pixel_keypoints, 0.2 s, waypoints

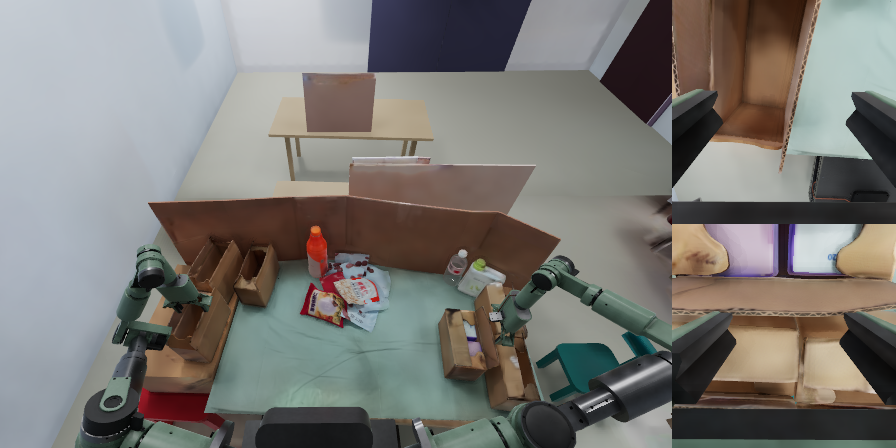R 551 369 1069, 0 66 75, 8 -75 66, 69. L -485 294 1060, 1 66 76, 100 -4 2, 75. Camera 1254, -1 -67 -75

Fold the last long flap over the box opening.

R677636501666681496658640503 L347604500
